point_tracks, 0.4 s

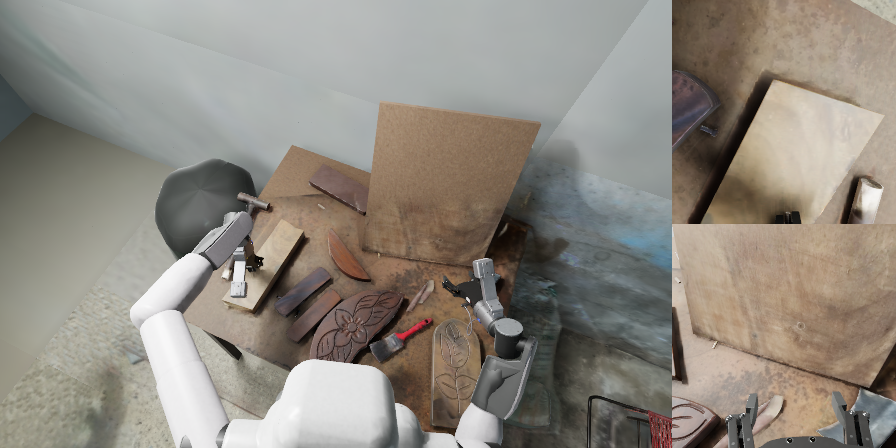R 356 156 1147, -17 -41 89, 98 -16 11, 70. L -273 146 1289, -2 49 87, -100 1 -2, 7. Camera 1260, 2 -49 -87
0: (479.5, 302.1, 1.039)
1: (444.1, 280.5, 1.141)
2: (473.6, 275.0, 1.152)
10: (245.7, 253.1, 1.185)
11: (248.2, 268.9, 1.289)
12: (256.5, 268.9, 1.290)

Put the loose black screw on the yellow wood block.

10: (245.8, 253.2, 1.186)
11: (246.1, 268.9, 1.290)
12: (258.5, 268.9, 1.291)
